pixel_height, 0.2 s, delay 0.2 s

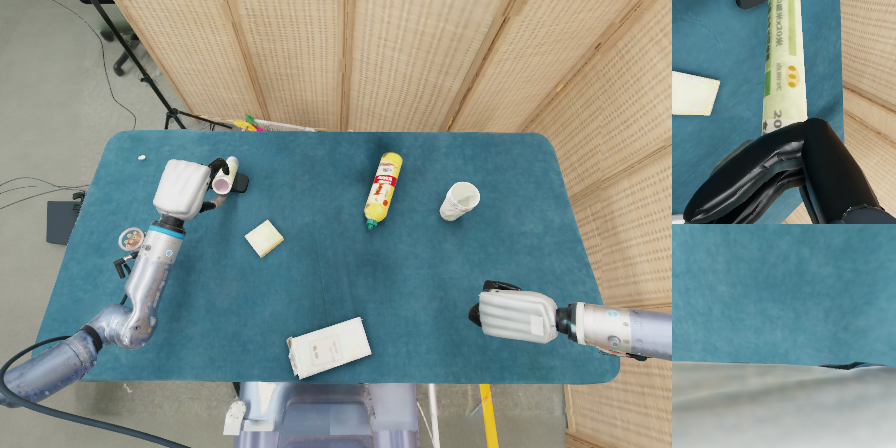R 310 573 63, 34 93 12, -93 35 -9, 47, tips -24 95 113, -40 133 131, -35 80 77, -48 80 63, -63 76 56. L -232 532 301, 53 75 40, 27 -60 76, 35, tips 13 97 109, 33 128 132, 34 76 83, 44 79 65, 61 78 58. Camera 754, 0 93 37, 100 0 0

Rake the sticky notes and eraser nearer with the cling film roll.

R496303181500500500505t500500500i500500500 L214205220500499500465t500500500i500500500
